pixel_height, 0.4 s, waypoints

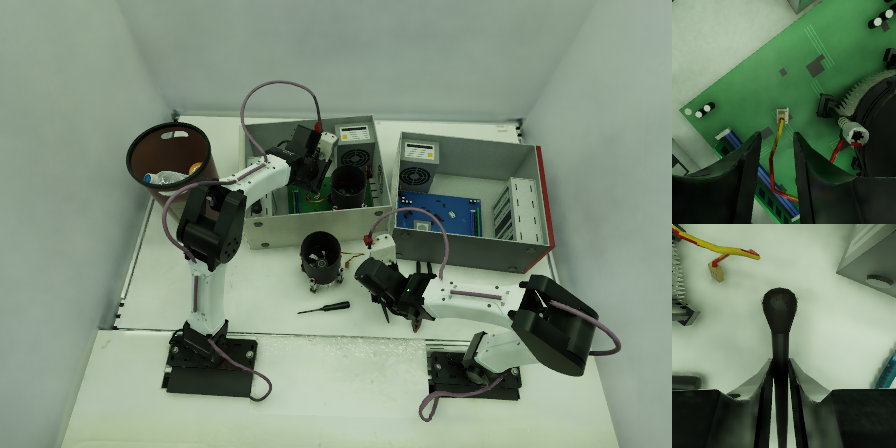R 107 945 352, -16 75 65, 97 -1 25, 12. L -57 919 631, 27 82 50, 88 0 -48, 25. Camera 990, 0 88 48, 100 0 0

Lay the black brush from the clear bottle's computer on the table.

R376285032500500500488 L314185071500500500501
